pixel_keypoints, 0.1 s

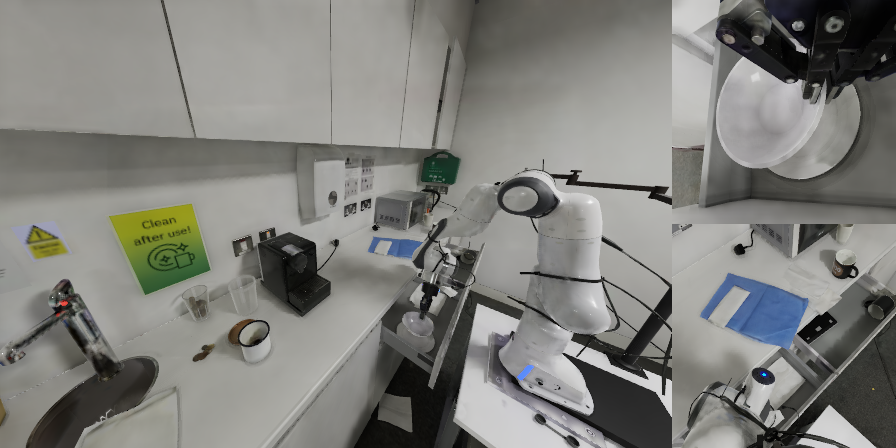R 407 440 887, -31 95 -7, 60 25 76, 8. Camera 605, 0 -94 -35

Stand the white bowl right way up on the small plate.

R592602503585638510586638498
